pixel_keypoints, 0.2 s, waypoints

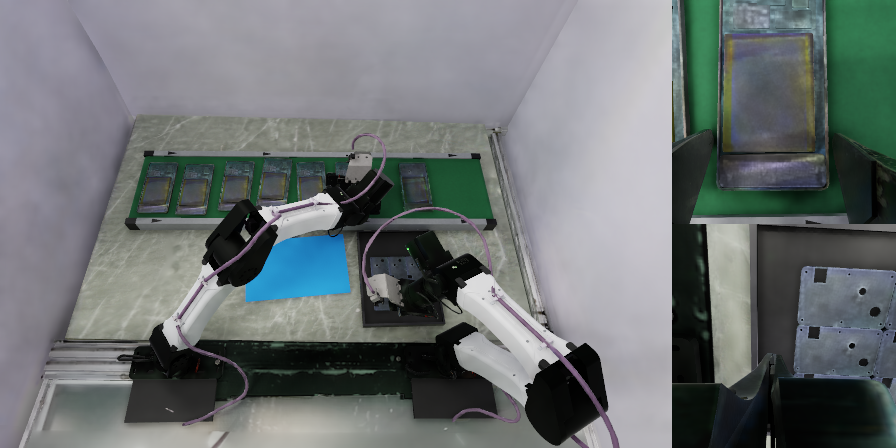R 157 202 938, -48 47 74, -8 -86 50, 0. L 40 -69 1088, -3 -41 91, 100 4 5, 86. Camera 962, 3 -49 -87

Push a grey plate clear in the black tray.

R602604504568635504567623504 L518487500530463500499460501
